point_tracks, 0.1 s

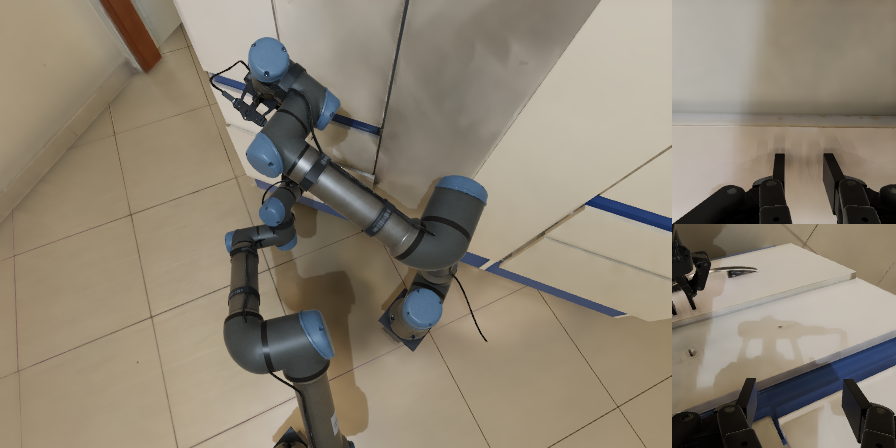R -179 -332 907, -18 -9 98, -80 -57 -20, 60. L -88 -214 1195, 34 -61 72, 93 34 -15, 28. Camera 1301, 0 -41 -91
0: (270.3, 89.7, 0.789)
1: (283.2, 112.5, 0.915)
2: (258.6, 93.9, 0.899)
10: (297.7, 182.1, 1.109)
11: (317.8, 167.2, 1.191)
12: (305.6, 163.0, 1.199)

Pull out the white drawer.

0: (270.4, 89.6, 0.789)
1: (283.1, 112.4, 0.915)
2: (258.8, 93.9, 0.899)
10: (298.2, 181.7, 1.112)
11: (318.2, 166.7, 1.194)
12: (306.1, 162.7, 1.202)
